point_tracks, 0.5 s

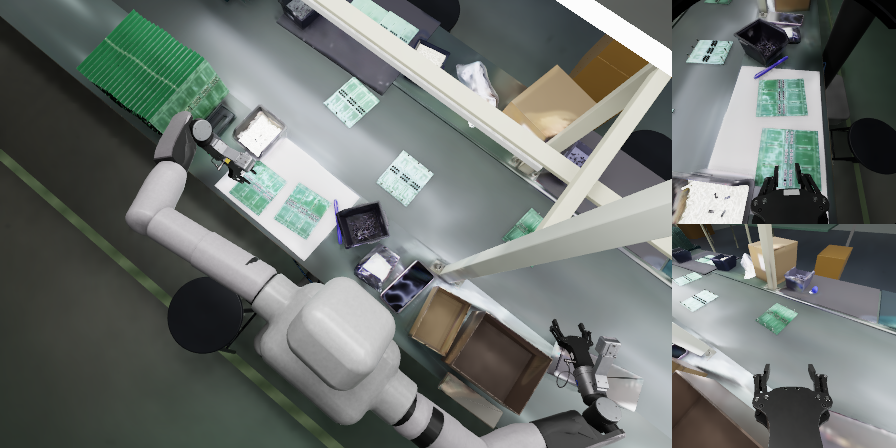R 682 300 1200, 9 -67 74, 99 15 1, 70. L -287 -159 1361, 42 41 81, -54 83 -14, 30. Camera 1377, 1 -20 -98
0: (583.0, 363.6, 1.111)
1: (553.3, 323.8, 1.199)
2: (583.5, 328.4, 1.201)
10: (226.9, 156.6, 1.264)
11: (245.4, 182.5, 1.357)
12: (254.1, 170.2, 1.364)

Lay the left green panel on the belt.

10: (227.7, 157.4, 1.269)
11: (244.3, 183.9, 1.363)
12: (253.5, 172.3, 1.371)
